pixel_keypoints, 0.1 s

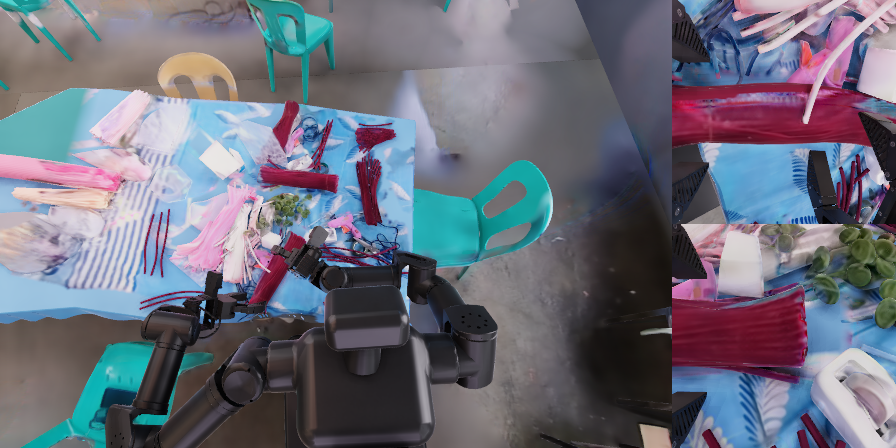R -183 131 1247, -45 6 89, 73 59 33, 100. L -275 265 1187, 53 6 84, 83 18 -53, 90. Camera 1232, -1 -39 -92

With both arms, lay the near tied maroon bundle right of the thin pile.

R460555504438541505461566502 L396620505435620504413607504
